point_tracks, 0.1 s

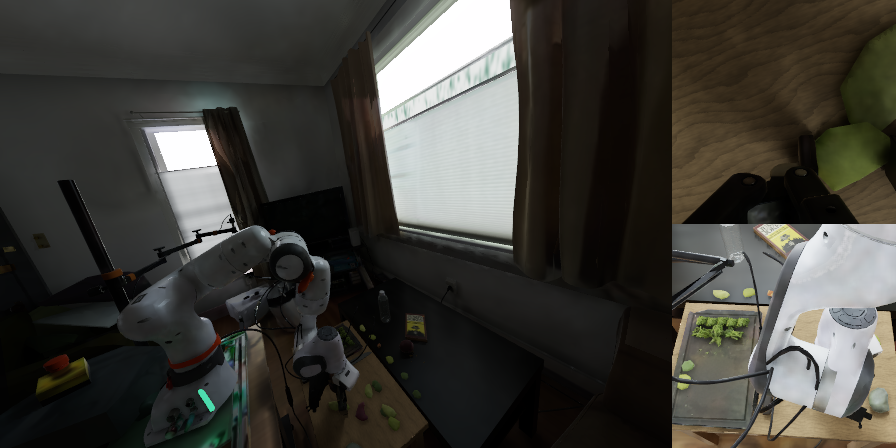R 32 707 733, 18 96 23, -8 -22 97, 36. Camera 885, -18 -96 -22
0: (338.7, 381.6, 0.706)
1: (345.0, 413.9, 0.706)
2: (343.2, 397.1, 0.760)

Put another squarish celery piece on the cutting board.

0: (336.7, 374.3, 0.702)
1: (342.3, 400.9, 0.720)
2: (341.7, 395.1, 0.740)
